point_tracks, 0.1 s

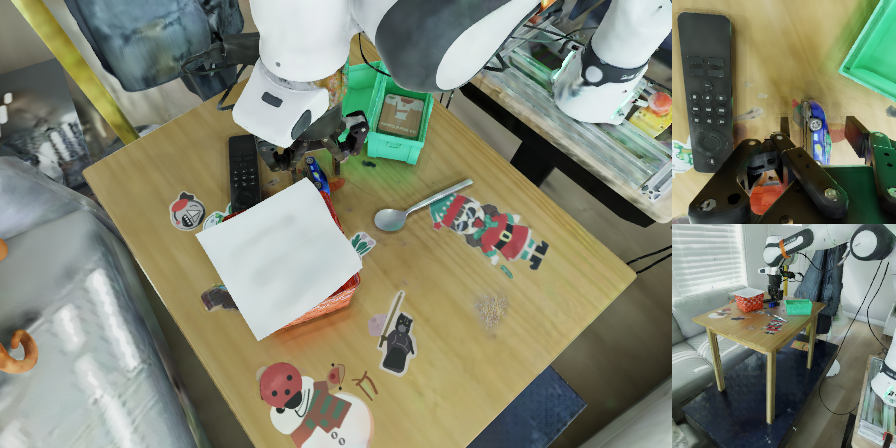R -30 -75 626, 1 44 90, 97 -21 10, 56. Camera 550, 0 -44 -90
0: (310.0, 114.3, 0.518)
1: (288.4, 176.1, 0.622)
2: (341.1, 165.2, 0.629)

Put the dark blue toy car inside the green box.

0: (312.2, 115.9, 0.519)
1: (289.6, 177.5, 0.622)
2: (341.9, 167.3, 0.630)
